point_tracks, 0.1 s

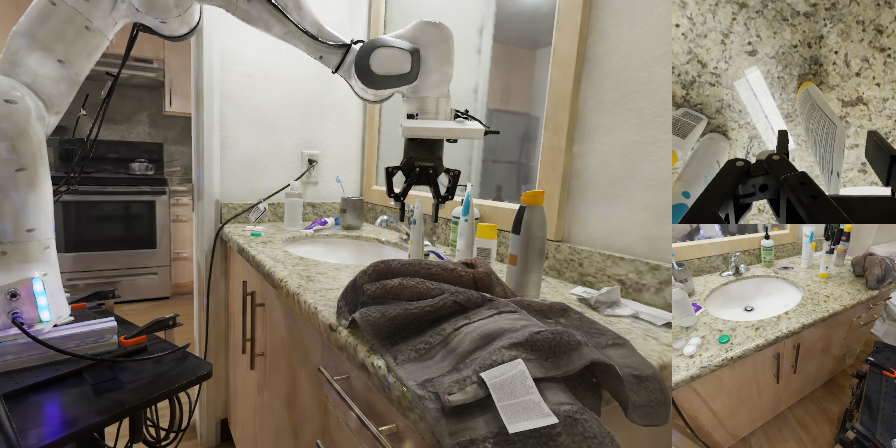R 155 -12 778, -4 99 15, -100 -4 -2, 59. Camera 224, 4 -99 -15
0: (422.3, 153.8, 0.761)
1: (438.4, 218.6, 0.779)
2: (396.8, 216.9, 0.778)

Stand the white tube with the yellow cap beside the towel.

0: (422.5, 154.6, 0.761)
1: (437.5, 219.4, 0.779)
2: (397.8, 217.7, 0.777)
